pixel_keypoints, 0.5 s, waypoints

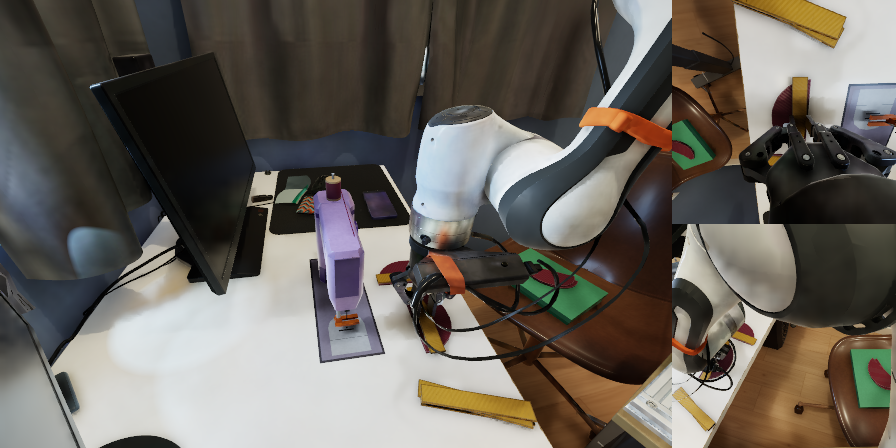R 162 156 540, 4 83 55, -99 10 -8, 25. Camera 460, -2 -83 -55

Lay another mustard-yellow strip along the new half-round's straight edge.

R595555505594628504575630505
